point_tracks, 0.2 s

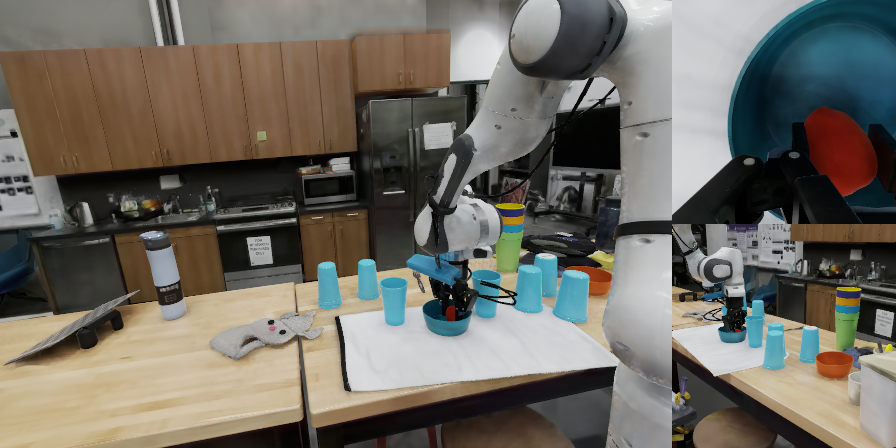R 304 237 848, 8 96 25, -50 -18 85, 40. Camera 494, -9 -97 -25
0: (452.3, 272.2, 0.817)
1: (461.6, 319.6, 0.822)
2: (443.0, 310.1, 0.873)

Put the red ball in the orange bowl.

0: (452.1, 269.2, 0.816)
1: (455.3, 313.5, 0.837)
2: (449.1, 310.5, 0.854)
